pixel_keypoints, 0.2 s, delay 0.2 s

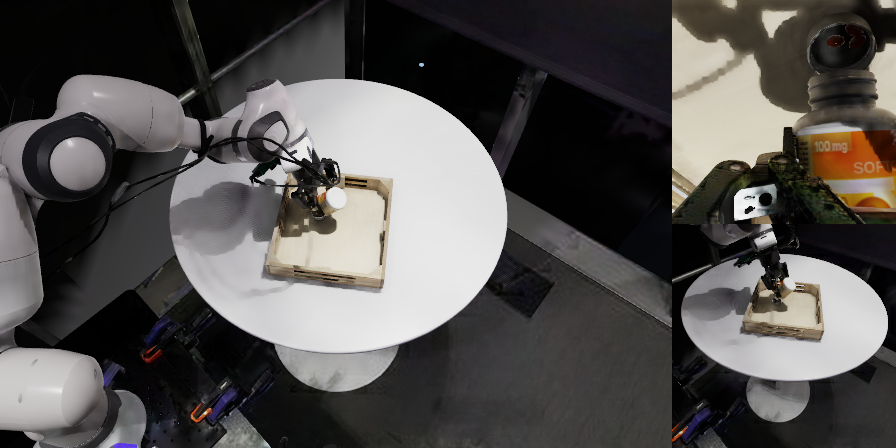R -23 -49 1170, 39 70 61, 55 -70 45, 55. Camera 1017, 0 -55 -84

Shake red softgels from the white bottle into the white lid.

R472414497486476507494462491
